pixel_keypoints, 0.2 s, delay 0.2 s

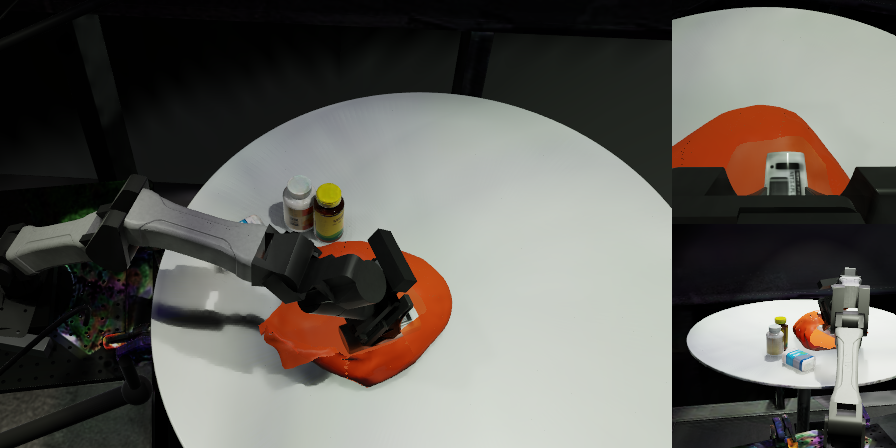R 79 151 1301, 72 16 67, 36 74 -56, 35. Camera 1172, 1 -59 -81

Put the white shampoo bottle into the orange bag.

R494637500542620504560675498
